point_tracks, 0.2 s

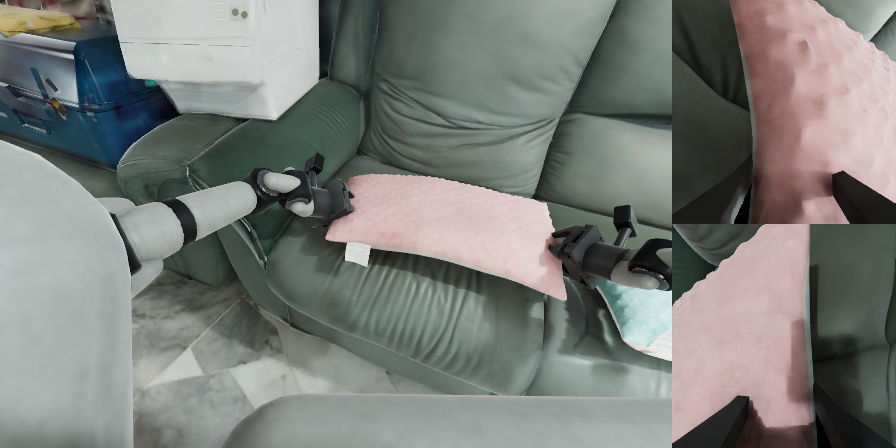R 405 41 642, -34 -19 92, 63 68 37, 32. L 37 -34 727, 70 7 72, 68 -39 -62, 36. Base. Camera 1005, 0 -72 -69
0: (614.2, 263.4, 0.531)
1: (539.8, 236.1, 0.632)
2: (550.6, 253.8, 0.652)
10: (312.0, 201.8, 0.642)
11: (362.2, 202.8, 0.710)
12: (344.0, 213.6, 0.745)
base: (0.000, 0.000, 0.000)

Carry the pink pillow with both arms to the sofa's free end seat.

0: (610.8, 265.3, 0.538)
1: (541.0, 243.1, 0.645)
2: (545.1, 249.8, 0.652)
10: (313.6, 203.6, 0.648)
11: (357.4, 207.8, 0.727)
12: (351.0, 211.5, 0.740)
